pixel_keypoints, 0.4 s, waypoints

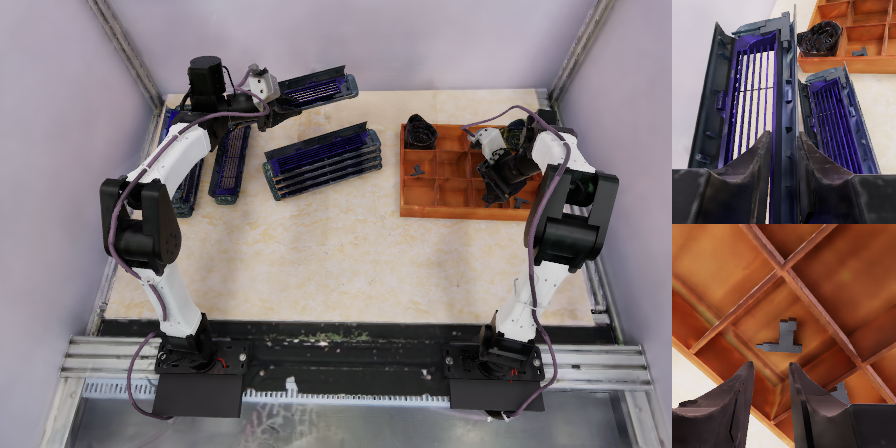R 376 -70 1041, -30 20 93, 72 -59 36, 26. L -88 -254 941, 95 -21 25, 24 96 -13, 18. Camera 956, -6 -48 -88

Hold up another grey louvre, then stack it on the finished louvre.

R695422487653448492663433488 L409339545461333556459322556
